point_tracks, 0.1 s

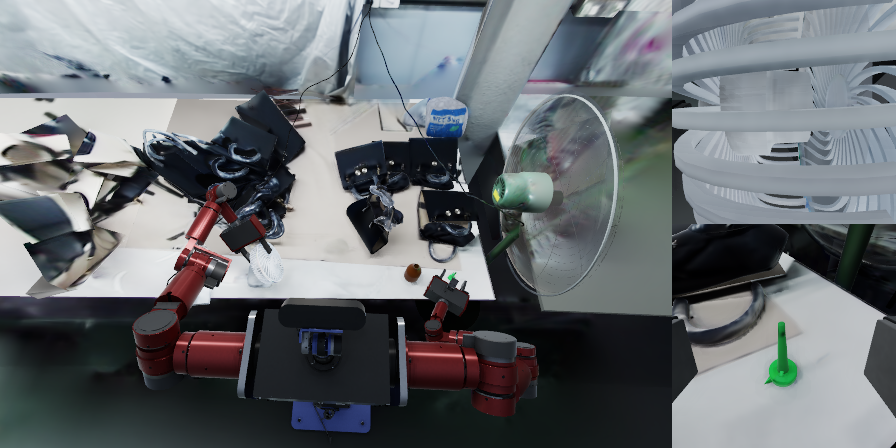R 465 218 1394, 49 -48 73, 84 47 -26, 77. L -297 117 1361, 51 79 36, 86 -42 -29, 78. Camera 1424, 0 -46 -89
0: (445.4, 298.2, 1.306)
1: (442.1, 272.8, 1.406)
2: (464.9, 285.5, 1.381)
10: (240.5, 230.1, 1.318)
11: (269.4, 249.3, 1.347)
12: (249.2, 259.2, 1.376)

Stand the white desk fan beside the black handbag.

0: (445.3, 298.3, 1.307)
1: (442.0, 272.8, 1.407)
2: (464.9, 285.5, 1.381)
10: (240.9, 228.6, 1.318)
11: (265.4, 250.4, 1.349)
12: (253.1, 256.5, 1.366)
